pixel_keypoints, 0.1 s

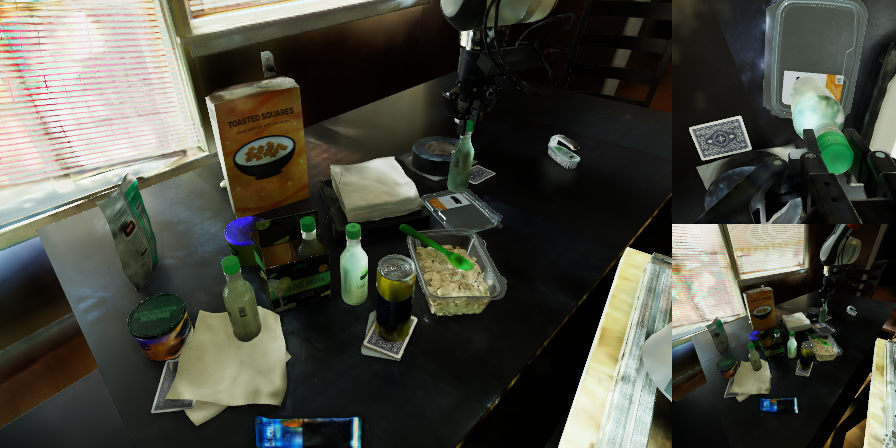R 282 -207 862, 4 80 60, -92 26 -28, 25. Camera 560, -4 -80 -60

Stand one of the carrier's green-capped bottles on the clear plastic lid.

R636280507631363502624366510
